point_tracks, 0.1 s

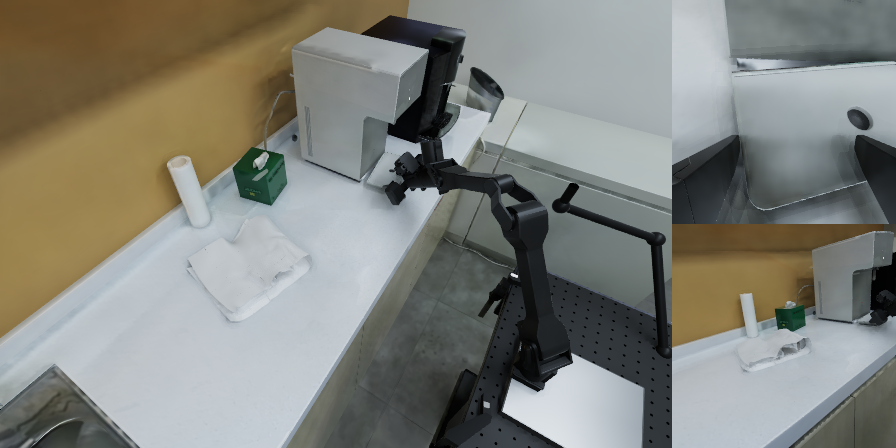R 182 -140 1110, -56 -6 82, 64 -66 39, 70. Camera 760, 0 -67 -74
0: (421.3, 178.7, 1.011)
1: (384.4, 189.1, 1.093)
2: (400.6, 171.8, 1.128)

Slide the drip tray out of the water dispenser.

0: (423.9, 177.4, 1.009)
1: (385.1, 188.6, 1.088)
2: (405.1, 169.1, 1.129)
